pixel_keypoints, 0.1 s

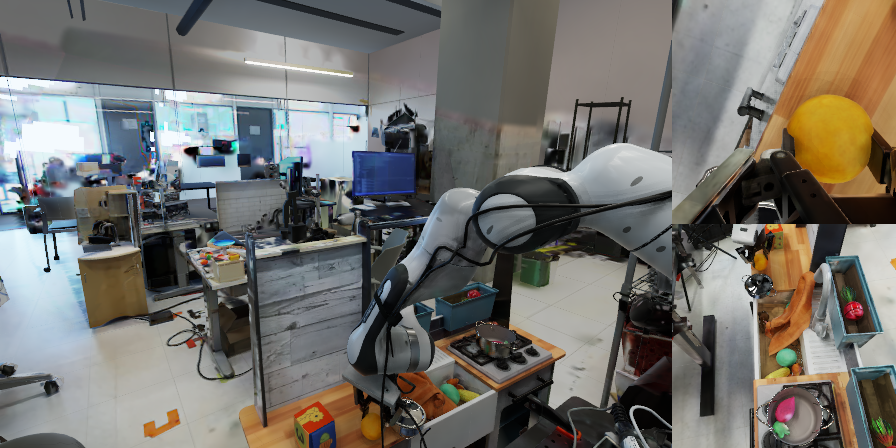R 96 508 855, -14 97 19, -81 -22 54, 51. Camera 886, 0 -97 -22

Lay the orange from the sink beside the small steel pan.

R546736497544803509530792487
